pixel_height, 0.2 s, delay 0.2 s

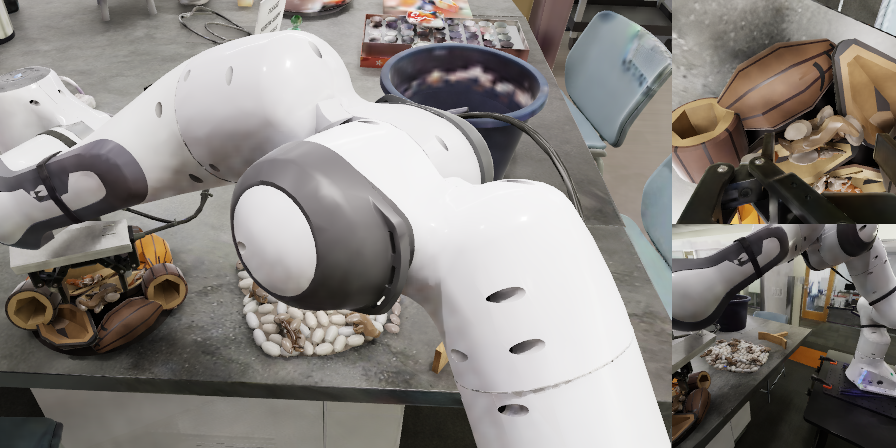R -344 651 602, 0 100 0, -95 0 -31, 78. Camera 717, 1 65 76, 100 -1 0

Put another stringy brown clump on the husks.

R094284085500500500501
